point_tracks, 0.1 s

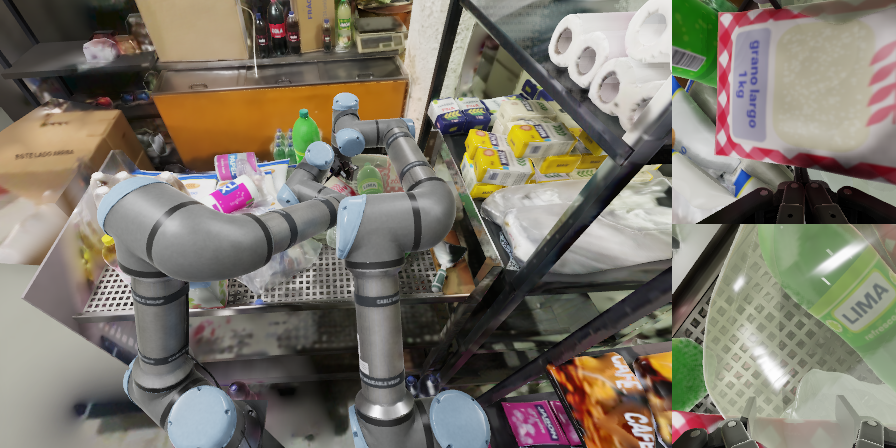R 17 -166 1193, -4 61 79, 69 59 -42, 70. L -97 -99 1142, -18 27 95, 68 73 -7, 0. Camera 940, -2 -65 -76
0: (342.3, 153.1, 1.098)
1: (332.2, 172.4, 1.212)
2: (349.3, 185.3, 1.174)
10: (312.2, 182.7, 1.028)
11: (310.3, 197.9, 1.141)
12: (306.4, 193.8, 1.142)

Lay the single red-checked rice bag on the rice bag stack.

0: (341.2, 152.8, 1.094)
1: (330.8, 172.3, 1.207)
2: (348.0, 185.4, 1.169)
10: (314.0, 179.4, 1.022)
11: (312.4, 194.6, 1.136)
12: (308.5, 190.4, 1.137)
